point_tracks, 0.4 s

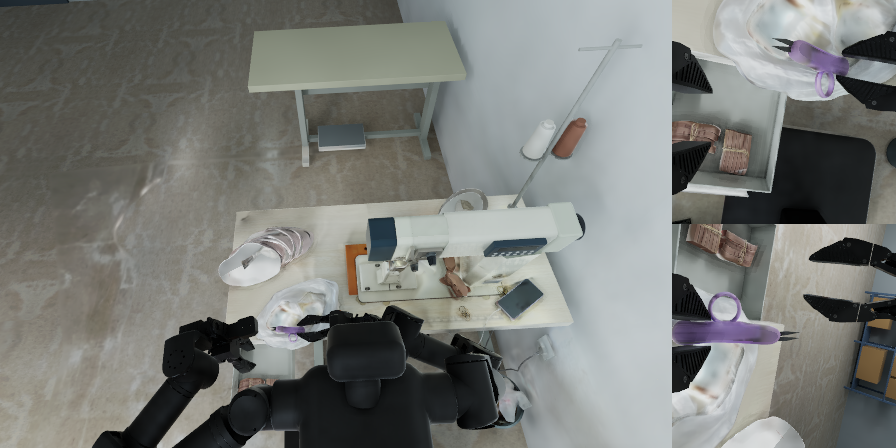R -108 339 1193, -85 24 46, -6 -93 37, 23. L -259 401 1118, 26 51 82, 20 80 -57, 44. Camera 1262, -3 -55 -84
0: (334.3, 325.2, 1.137)
1: (302.8, 336.5, 1.185)
2: (302.4, 322.5, 1.201)
10: (230.3, 347.3, 1.020)
11: (250.8, 367.8, 1.100)
12: (249.3, 346.4, 1.137)

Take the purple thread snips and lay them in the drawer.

0: (315.4, 336.1, 1.121)
1: (284.9, 346.2, 1.171)
2: (284.3, 339.6, 1.178)
10: (238.0, 330.1, 0.999)
11: (256.4, 351.3, 1.083)
12: (253.7, 330.1, 1.117)
